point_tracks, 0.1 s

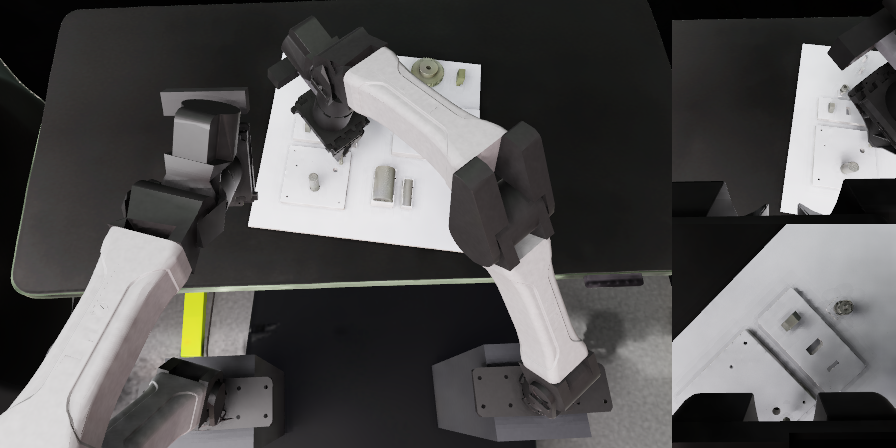R 7 -116 818, -15 17 97, 77 -59 22, 10. L -144 -62 690, -3 -41 91, 100 -3 2, 25. Camera 786, 0 -35 -94
0: (353.3, 129.1, 0.701)
1: (333.0, 159.6, 0.814)
2: (346.7, 149.6, 0.821)
10: (217.9, 213.1, 0.581)
11: (250.0, 179.5, 0.691)
12: (217.9, 180.3, 0.690)

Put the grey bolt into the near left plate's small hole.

0: (348.6, 133.9, 0.704)
1: (331.1, 162.0, 0.818)
2: (340.3, 155.3, 0.823)
10: (217.9, 213.0, 0.581)
11: (249.9, 179.4, 0.691)
12: (217.8, 180.1, 0.690)
